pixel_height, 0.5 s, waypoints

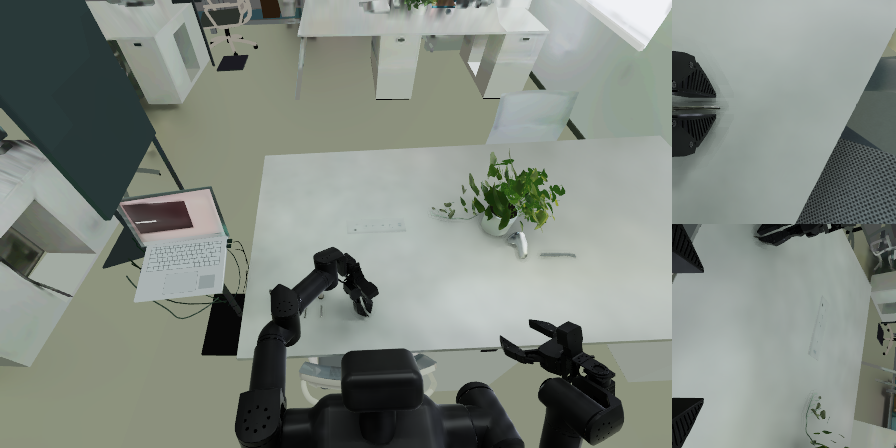R 501 962 385, -34 59 73, 91 0 42, 108. L 87 1212 562, 28 94 -22, -81 11 -58, 16. Camera 1234, -2 77 64, 100 3 0

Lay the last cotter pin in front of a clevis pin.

R511328272500500500501 L365312016500500501484
